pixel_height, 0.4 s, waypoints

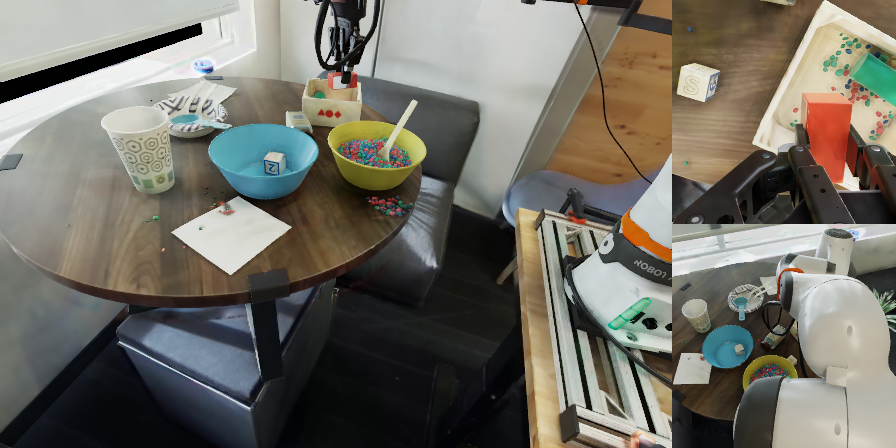R 37 257 799, 2 100 -8, -41 9 91, 30. Camera 359, 6 65 76, 100 -9 0

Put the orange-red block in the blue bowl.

R315085135504473504471
